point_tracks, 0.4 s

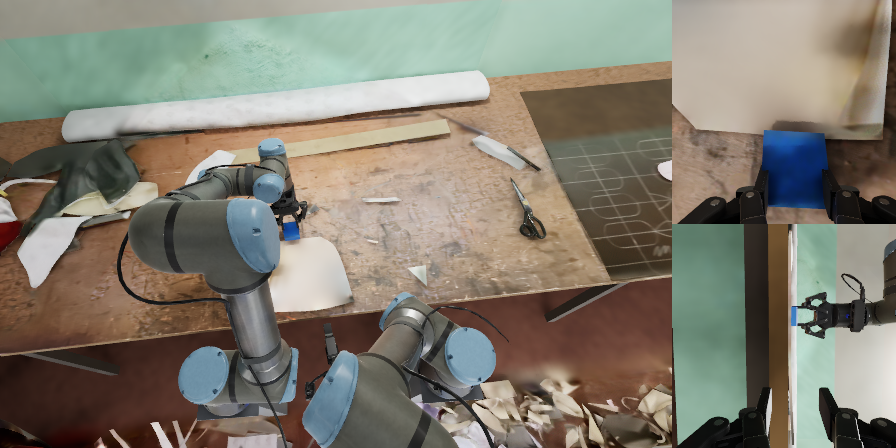R -24 309 1019, -21 -84 50, -2 -50 -86, 44. L -154 11 1175, 8 74 67, -98 18 -9, 44. Camera 1039, -2 -51 -86
0: (336.3, 372.2, 0.959)
1: (328.2, 331.7, 1.047)
2: (327.3, 326.4, 0.991)
10: (284.2, 199.4, 1.094)
11: (281.1, 228.9, 1.172)
12: (299.8, 225.4, 1.178)

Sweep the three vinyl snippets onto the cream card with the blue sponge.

0: (336.3, 372.2, 0.959)
1: (328.2, 331.7, 1.047)
2: (327.3, 326.4, 0.992)
10: (292.7, 213.3, 1.067)
11: (295.0, 241.3, 1.147)
12: (302.1, 240.0, 1.149)
